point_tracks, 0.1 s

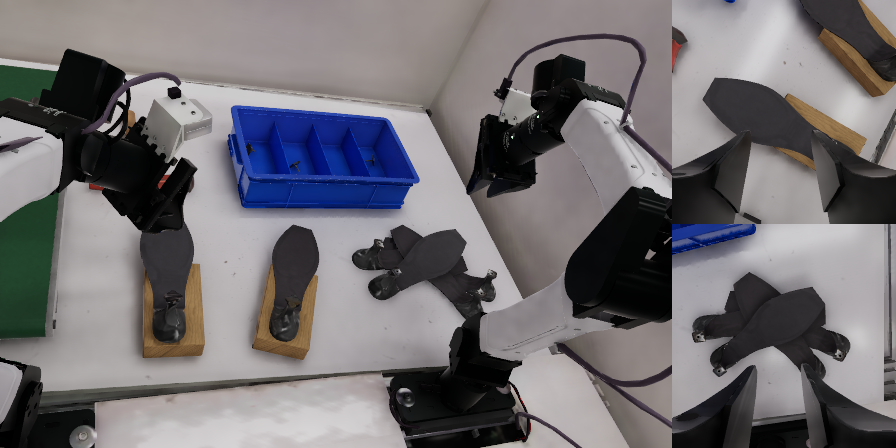R 242 -65 902, -31 21 93, 95 14 29, 35. L -222 -23 713, 42 16 90, 67 61 -42, 48. Camera 715, 30 -65 -69
0: (528.3, 162.0, 0.791)
1: (467.4, 182.2, 0.894)
2: (496.5, 187.7, 0.910)
10: (91.5, 186.6, 0.605)
11: (181.0, 222.5, 0.699)
12: (152.8, 191.6, 0.727)

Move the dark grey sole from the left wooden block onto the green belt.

0: (528.4, 162.0, 0.790)
1: (467.3, 182.2, 0.894)
2: (496.8, 187.7, 0.910)
10: (88.5, 203.6, 0.596)
11: (184.1, 253.2, 0.667)
12: (169.0, 218.1, 0.708)
